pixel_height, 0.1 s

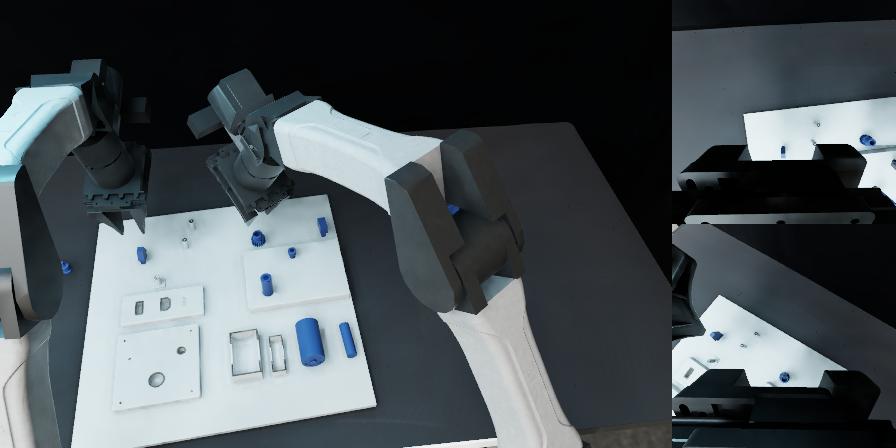R -116 626 553, -35 84 41, 76 0 65, 32. L -300 626 529, -2 96 27, 100 1 7, 28. Camera 707, 0 76 65, 100 0 0

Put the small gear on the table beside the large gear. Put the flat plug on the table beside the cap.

R258220066499500499498 L136240054495499499500
